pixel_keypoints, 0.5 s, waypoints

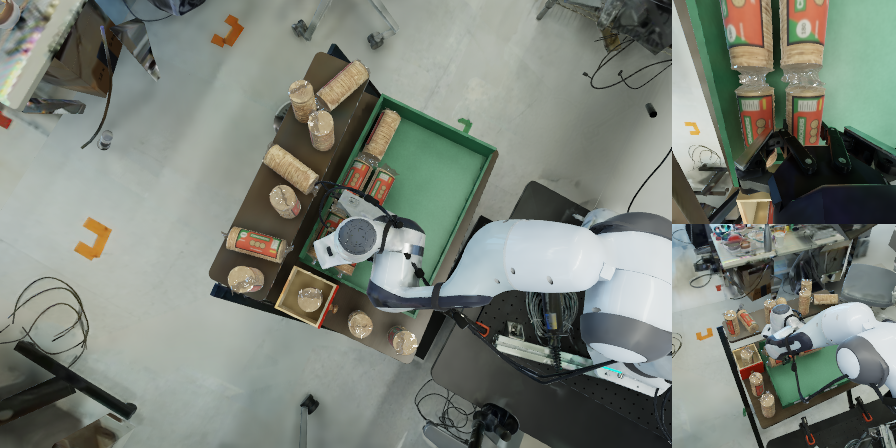R 43 62 1185, 1 11 99, 90 44 -6, 53. Camera 1225, 0 -12 -99

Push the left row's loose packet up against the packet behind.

R515529501508531500519540501
